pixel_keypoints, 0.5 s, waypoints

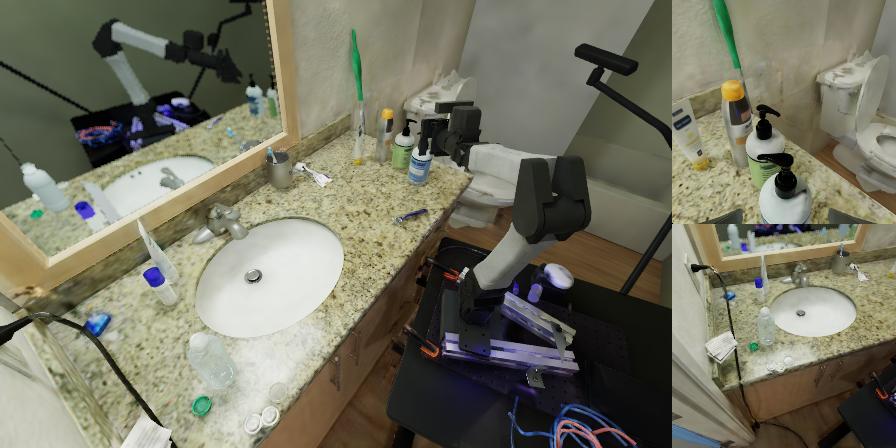R 291 -237 953, -12 -48 87, 99 -9 9, 74. Camera 671, 0 -71 -70

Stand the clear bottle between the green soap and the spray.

R613403496580387497610384497
